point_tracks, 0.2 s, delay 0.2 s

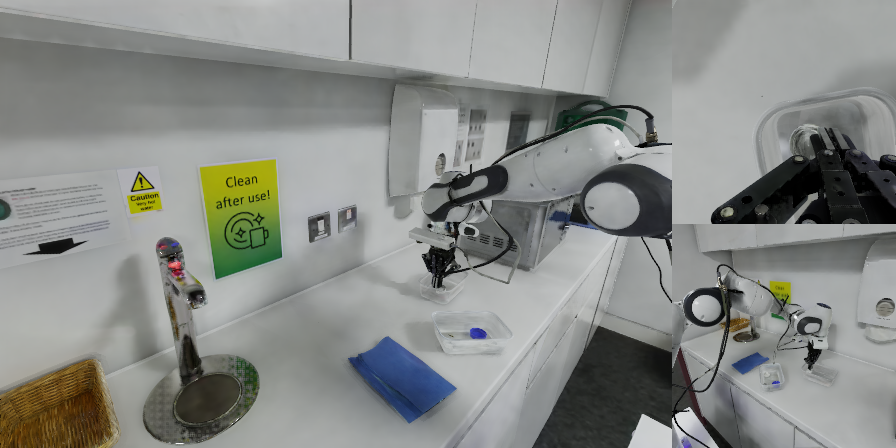R 309 185 994, -8 97 22, -61 -22 76, 5. Camera 539, 0 -95 -32
0: (442.7, 246.9, 0.967)
1: (440.0, 285.8, 0.984)
2: (433.2, 282.8, 1.003)

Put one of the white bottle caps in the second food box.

0: (440.8, 252.3, 0.971)
1: (437.9, 290.6, 0.990)
2: (432.3, 288.1, 1.006)
